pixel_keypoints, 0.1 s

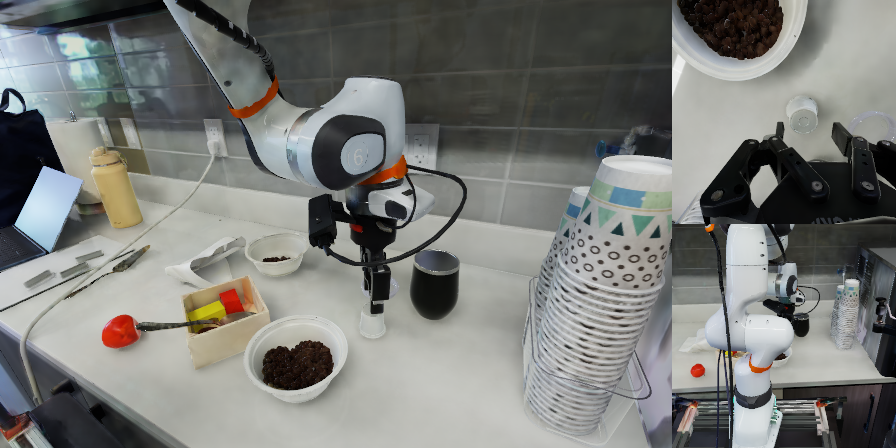R 64 126 568, 4 91 41, -7 -40 91, 57. Camera 425, -4 -91 -41

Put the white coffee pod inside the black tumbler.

R537525507541639502533595510
